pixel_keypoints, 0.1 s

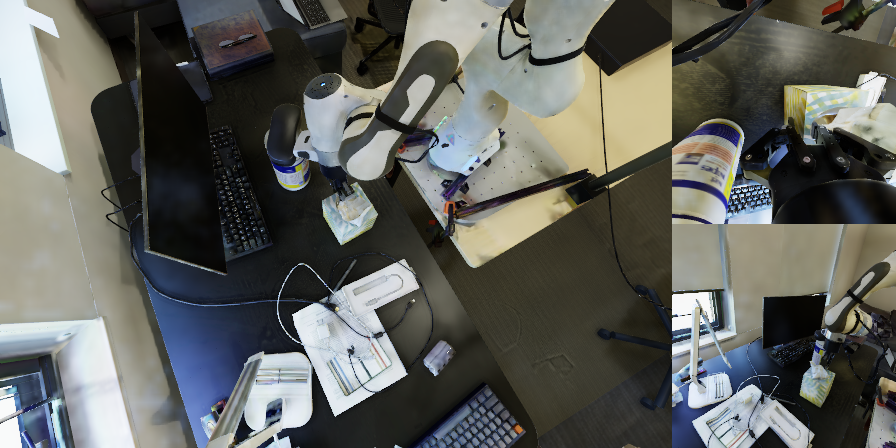R 10 -84 820, 10 48 87, 49 74 -46, 30. Camera 873, 2 -29 -96

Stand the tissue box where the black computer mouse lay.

R499417508500451504507465509
